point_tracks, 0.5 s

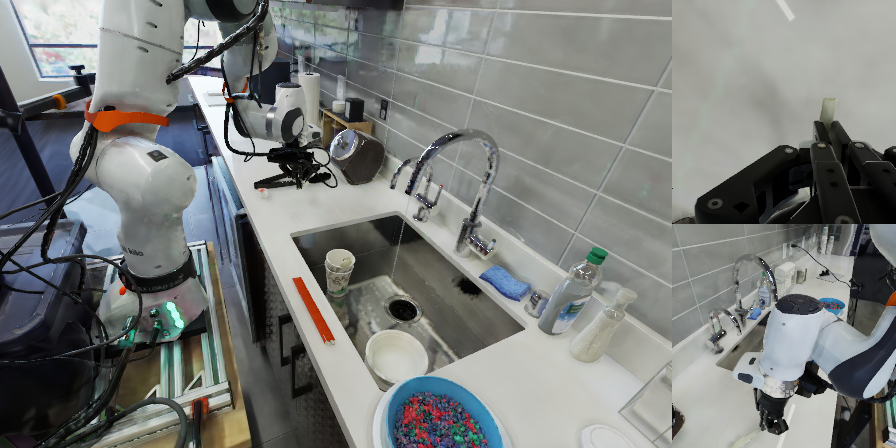R -126 -138 1155, 1 72 70, -98 -13 16, 8. Camera 774, 5 -83 -55
0: (296.5, 154.9, 1.072)
1: (303.7, 185.0, 1.153)
2: (295.9, 184.0, 1.158)

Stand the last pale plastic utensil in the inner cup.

0: (311.5, 146.5, 1.040)
1: (317.2, 182.1, 1.098)
2: (311.2, 182.2, 1.099)
